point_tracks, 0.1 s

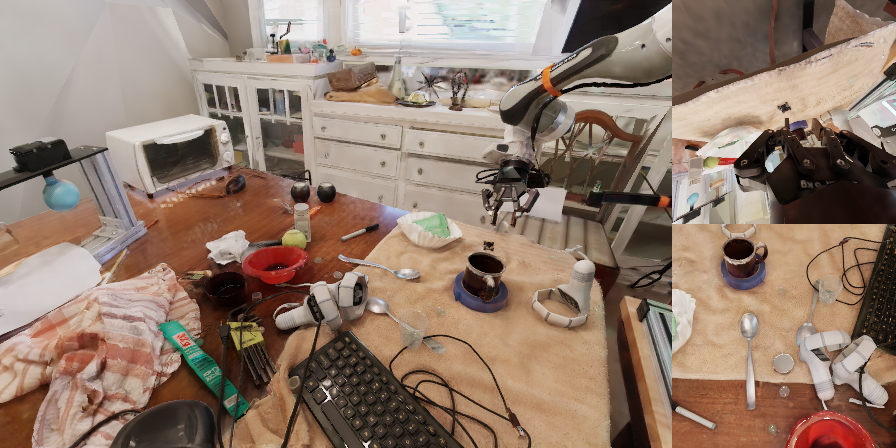R 439 -6 854, -30 93 -21, 72 7 -70, 41. Camera 512, -1 -86 -52
0: (511.9, 180.7, 0.880)
1: (491.2, 221.0, 0.875)
2: (515.9, 222.6, 0.833)

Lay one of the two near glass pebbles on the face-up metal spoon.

0: (524.6, 180.1, 0.842)
1: (505.5, 224.7, 0.860)
2: (529.0, 226.1, 0.810)
